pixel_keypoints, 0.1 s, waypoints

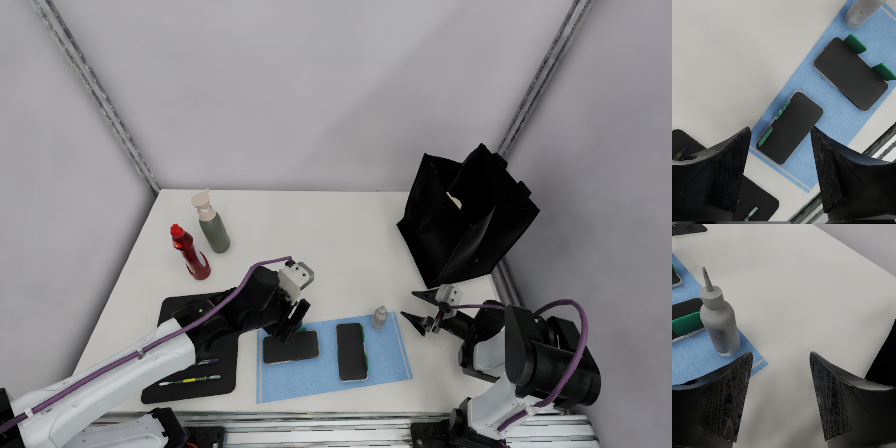R 194 207 821, -82 -40 40, 55 -73 41, 60. L -105 203 717, 47 5 88, 72 55 -42, 59. Camera 842, 2 -62 -79

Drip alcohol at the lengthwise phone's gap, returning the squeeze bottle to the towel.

R619650496567628507585590505 L417651500467653498442615502
